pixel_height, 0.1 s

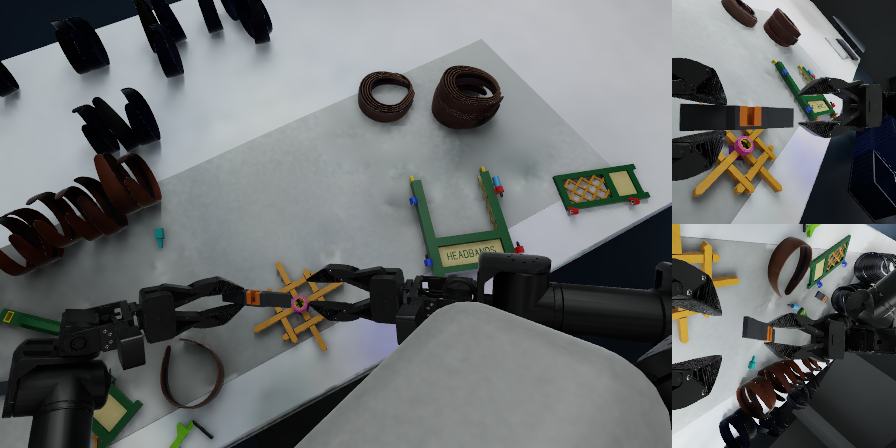R -41 725 164, -94 33 12, -9 -56 82, 41. L -183 744 158, 85 44 29, 1 54 -84, 26. Camera 872, 0 93 38, 100 0 0

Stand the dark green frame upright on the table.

R330276148504500481501 L238297128500500500474
